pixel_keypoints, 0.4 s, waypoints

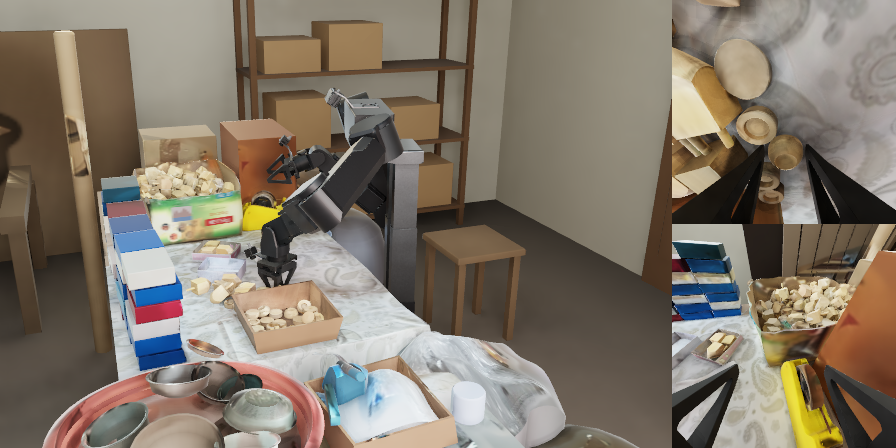R -217 -162 2253, -93 38 5, -10 -37 92, 99. L -158 177 1859, -1 94 33, 53 -28 80, 45. Base. Camera 816, 0 -94 -34

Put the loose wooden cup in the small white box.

R468407500435435500435419500 L441536500447591498437602504 B500500500
